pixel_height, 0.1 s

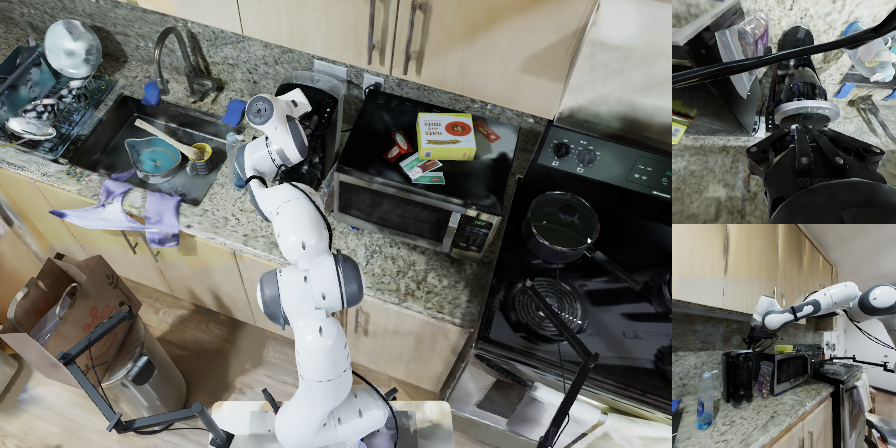R -117 1274 1127, 17 79 59, -96 0 28, 0. Camera 1617, 0 85 53, 100 0 0

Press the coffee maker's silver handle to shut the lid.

R292121346500498500501
